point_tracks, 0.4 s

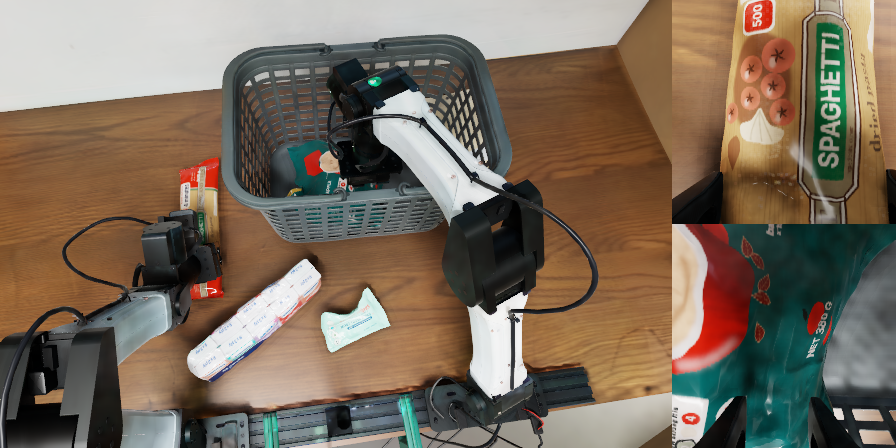R 52 -79 786, -2 34 94, 99 -12 6, 30. L -275 54 855, -8 -27 96, 99 -13 5, 75. Camera 830, 0 -40 -92
0: (370.7, 147.4, 0.673)
1: (351.0, 182.3, 0.785)
2: (378.1, 179.1, 0.788)
10: (181.7, 274.1, 0.740)
11: (221.7, 248.1, 0.857)
12: (173.6, 254.3, 0.853)

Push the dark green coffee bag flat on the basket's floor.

0: (341.1, 155.4, 0.653)
1: (323.3, 187.2, 0.765)
2: (351.2, 186.3, 0.768)
10: (181.8, 274.0, 0.740)
11: (211.8, 249.3, 0.856)
12: (183.7, 252.9, 0.854)
